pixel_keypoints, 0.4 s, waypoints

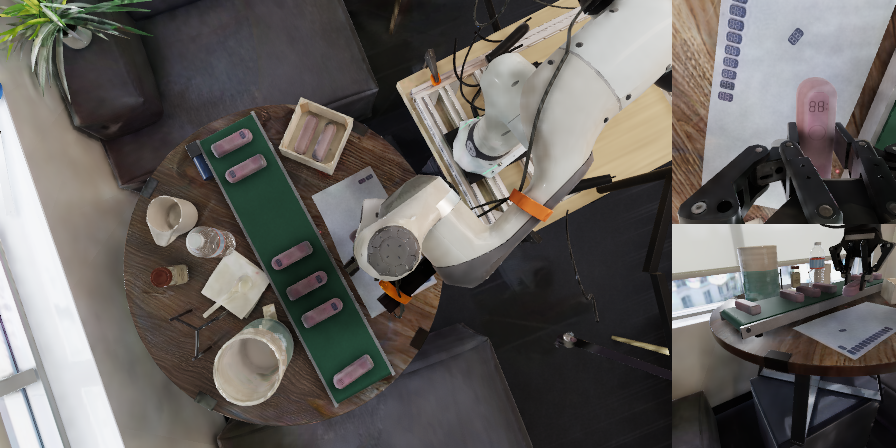R 70 54 868, -1 5 100, -74 67 -4, 30. Camera 963, 0 -8 -100

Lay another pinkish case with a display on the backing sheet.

R544515585541515573534521575
